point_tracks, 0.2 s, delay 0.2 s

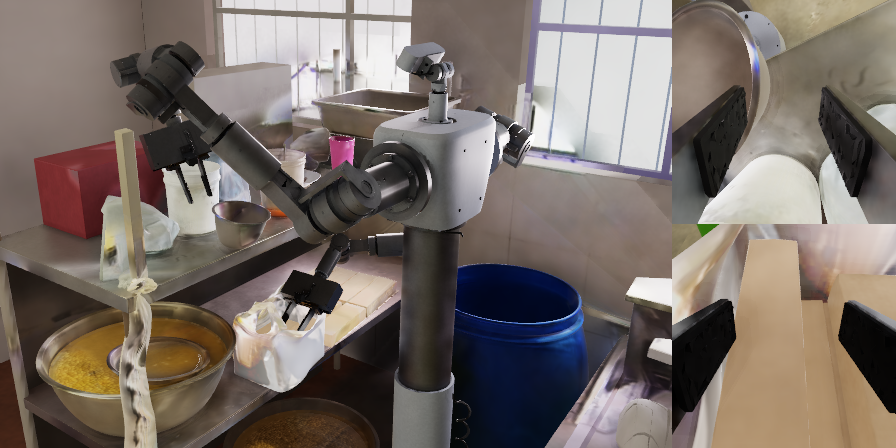R -132 300 1998, -46 78 -43, -83 -20 52, 58. L -324 -70 1658, 28 93 23, -84 36 -41, 41. Camera 1102, 0 -94 -34
0: (309.8, 294.6, 2.050)
1: (300.9, 332.9, 1.978)
2: (279.1, 325.3, 2.018)
10: (182.2, 146.1, 1.631)
11: (187.2, 199.0, 1.646)
12: (210.8, 190.3, 1.671)

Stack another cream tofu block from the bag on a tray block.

0: (310.1, 295.0, 2.049)
1: (300.8, 333.2, 1.977)
2: (279.5, 325.6, 2.016)
10: (182.6, 148.0, 1.630)
11: (188.0, 200.7, 1.645)
12: (211.2, 192.1, 1.670)
